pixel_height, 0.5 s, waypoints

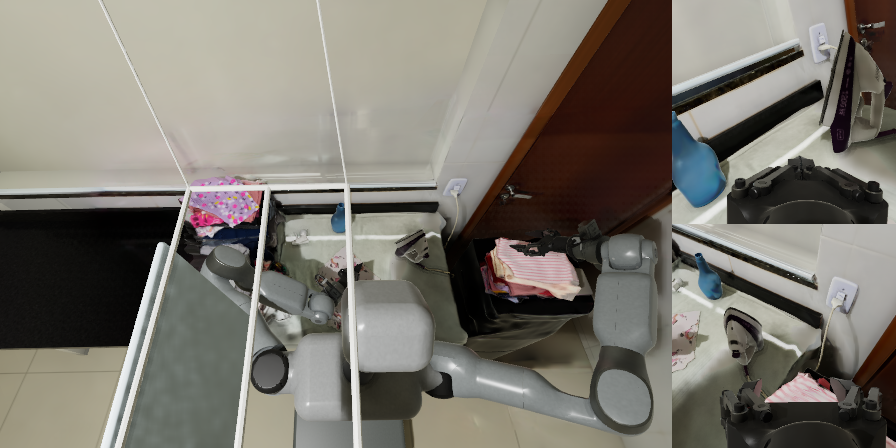R 594 948 505, -36 77 53, 82 -1 57, 80. L 88 1195 533, 55 35 76, 73 25 -64, 0. Camera 1351, -1 86 52, 100 1 0

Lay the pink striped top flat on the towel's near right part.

R543254383497503499501 L362264156
